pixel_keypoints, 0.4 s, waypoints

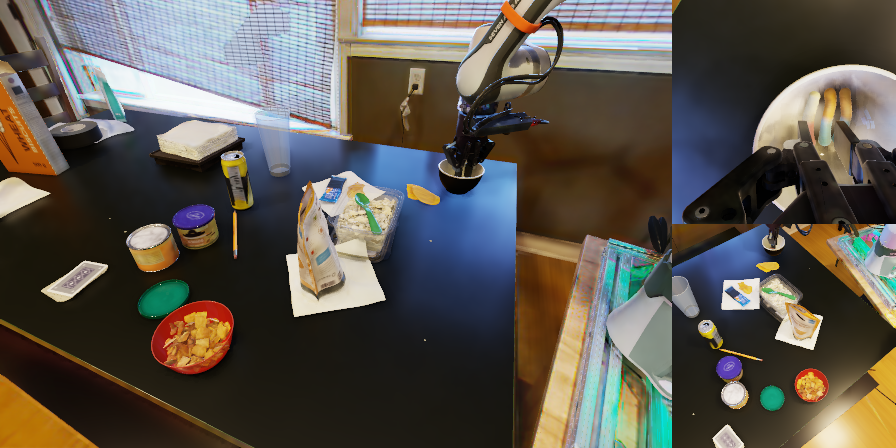R 335 -132 892, 2 81 59, -96 18 -21, 23. Camera 479, -3 -80 -59

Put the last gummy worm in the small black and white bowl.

R648303412653376425620383413
